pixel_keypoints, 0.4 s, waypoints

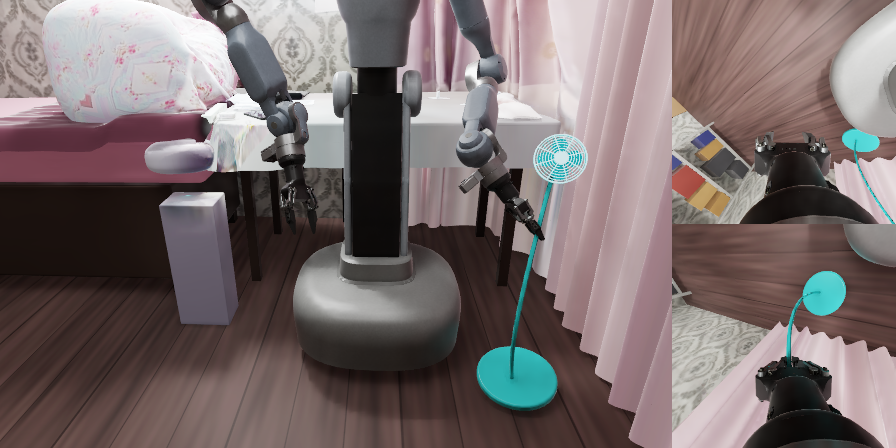R 542 34 1266, 58 81 -9, 9 4 99, 12. L -80 17 1200, 18 97 -14, 64 -1 77, 69. Camera 353, -3 -91 -40

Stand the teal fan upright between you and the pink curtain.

R679462523709513533706513523 L460442500481510502455511498
